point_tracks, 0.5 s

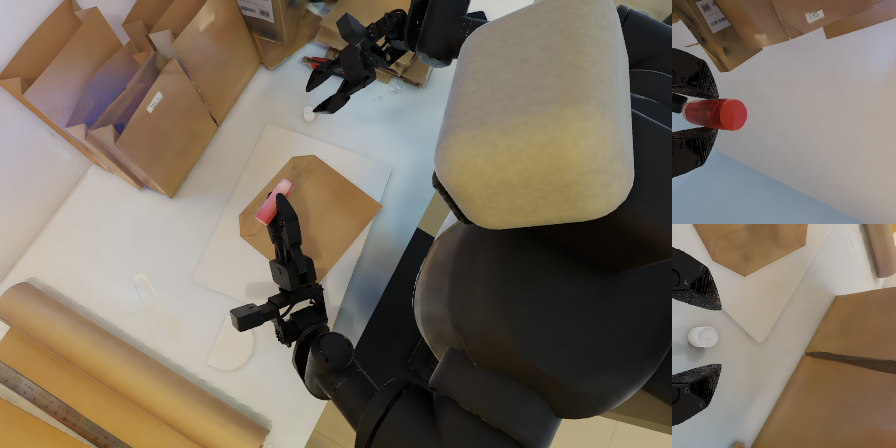R -56 -296 1001, -75 39 53, -29 -92 27, 55. L -106 -44 747, -18 -95 -25, 55 12 -83, 27. Camera 949, 0 -28 -96
0: (351.3, 70.6, 0.938)
1: (316.7, 113.3, 0.991)
2: (308.1, 86.9, 1.012)
10: (290.5, 261.6, 0.778)
11: (282.4, 200.1, 0.728)
12: (271.2, 198.2, 0.767)

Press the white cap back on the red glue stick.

0: (348.2, 82.5, 0.977)
1: (315.3, 123.1, 1.030)
2: (306.9, 97.5, 1.050)
10: (290.4, 261.6, 0.778)
11: (279.1, 199.5, 0.739)
12: (274.3, 198.7, 0.756)
